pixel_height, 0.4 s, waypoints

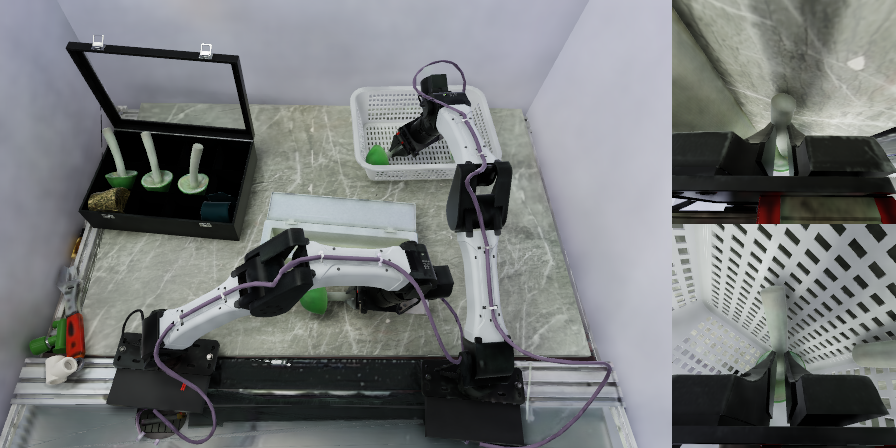R 175 899 734, -24 91 33, 52 41 -75, 9. L 57 916 341, -27 94 20, -4 20 -98, 12. Camera 939, 2 87 50, 100 -2 0

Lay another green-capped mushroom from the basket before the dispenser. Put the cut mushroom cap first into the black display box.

R395151041499500500495 L352297027500500500489
